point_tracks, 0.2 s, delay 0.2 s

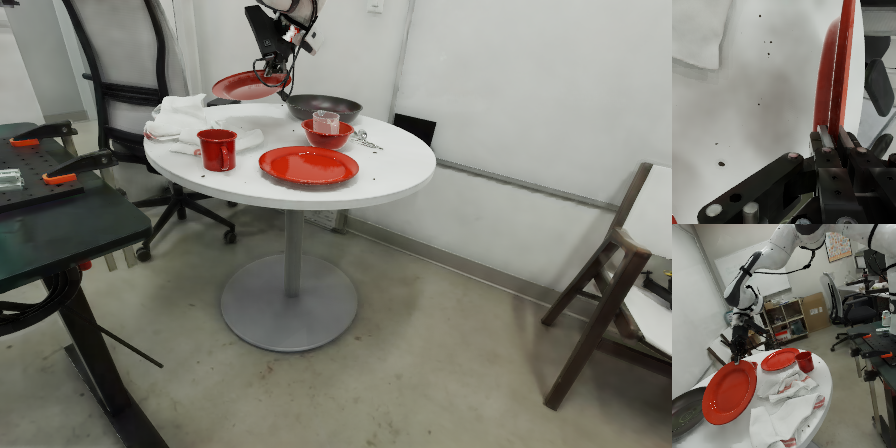R -204 -454 980, -51 29 81, -36 -93 10, 5. Camera 341, 11 -85 -52
0: (282.8, 42.3, 0.882)
1: (269.0, 75.7, 0.978)
2: (266.1, 68.2, 0.981)

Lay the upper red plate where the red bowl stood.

0: (281.1, 69.6, 0.948)
1: (268.6, 97.2, 1.046)
2: (266.5, 91.6, 1.048)
